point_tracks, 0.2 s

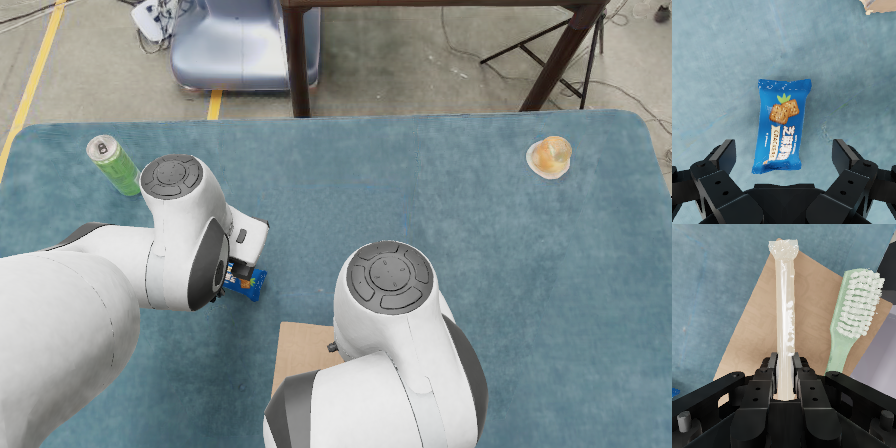R 40 197 653, -1 48 88, 37 82 -44, 12. L -191 78 821, -2 41 91, -27 88 -40, 85. Camera 864, 1 -40 -91
0: (370.7, 342.1, 0.548)
1: (360.1, 353.0, 0.660)
2: (369.2, 374.7, 0.646)
10: (213.1, 242.9, 0.711)
11: (217.2, 295.6, 0.800)
12: (238.5, 241.6, 0.842)

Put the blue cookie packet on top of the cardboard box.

0: (372.1, 344.5, 0.550)
1: (362.1, 353.3, 0.664)
2: (370.7, 375.0, 0.650)
10: (214.6, 242.6, 0.713)
11: (219.0, 295.5, 0.801)
12: (240.1, 241.6, 0.843)
